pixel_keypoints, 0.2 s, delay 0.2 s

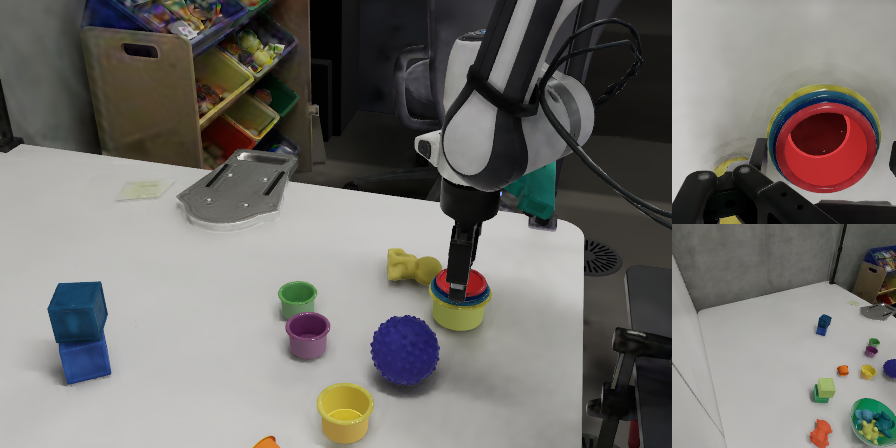R 172 79 992, 0 86 52, -28 50 -82, 87. Camera 646, 0 -85 -52

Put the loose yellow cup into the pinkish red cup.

R630468500627549502617618498
